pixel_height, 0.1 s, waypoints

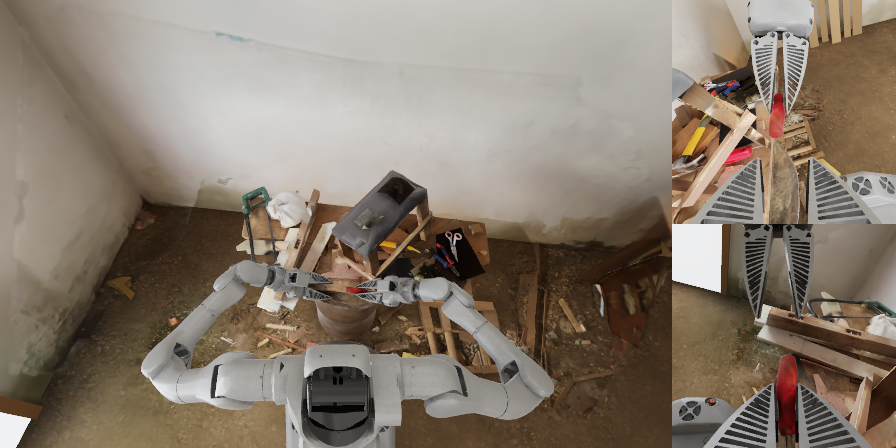R 70 1331 585, -74 62 27, 11 -28 95, 19. L -47 1313 583, 77 63 10, -10 27 -96, 44. Camera 1531, -1 83 55, 100 1 0

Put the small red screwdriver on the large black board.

R377293188495513502486 L320290225499500501502
